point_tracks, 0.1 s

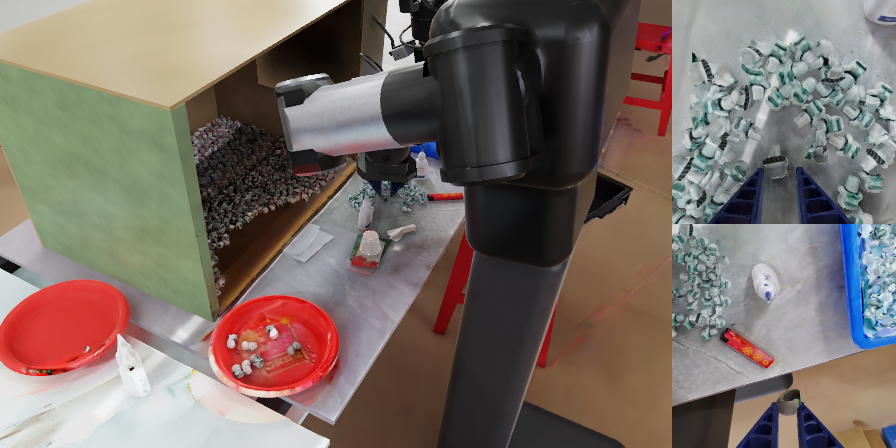R 223 -243 1220, 12 78 61, 69 -51 51, 13. L 109 -69 1261, 6 46 88, 99 8 -11, 21. Camera 747, 0 -79 -62
0: (441.3, 54.3, 1.147)
1: (437.1, 112.2, 1.212)
2: (446.4, 105.8, 1.228)
10: (387.0, 161.7, 1.155)
11: (395.4, 193.2, 1.259)
12: (376.5, 191.8, 1.263)

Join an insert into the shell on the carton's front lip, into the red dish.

0: (441.3, 54.3, 1.147)
1: (439.0, 110.9, 1.215)
2: (444.6, 107.1, 1.225)
10: (387.0, 163.3, 1.159)
11: (395.1, 194.7, 1.262)
12: (376.5, 193.3, 1.267)
